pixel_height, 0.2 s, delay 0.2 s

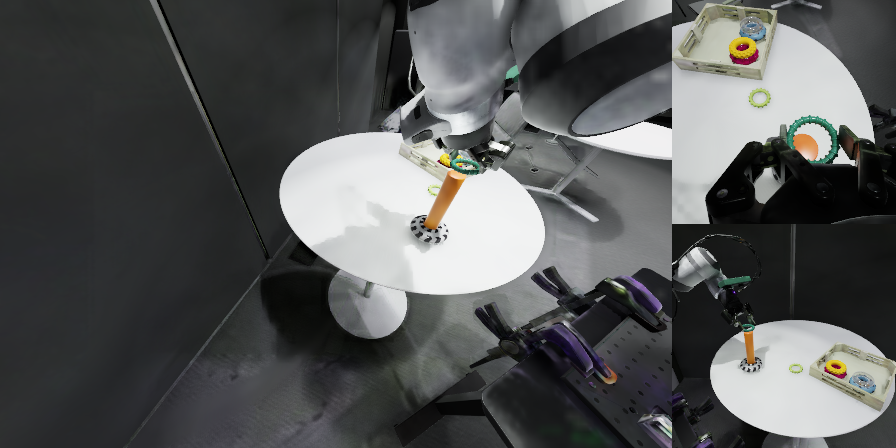R 285 214 388, 58 72 39, 59 -3 -81, 62. Camera 437, 1 72 69, 100 -1 0

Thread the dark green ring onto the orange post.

R464162221504504500460
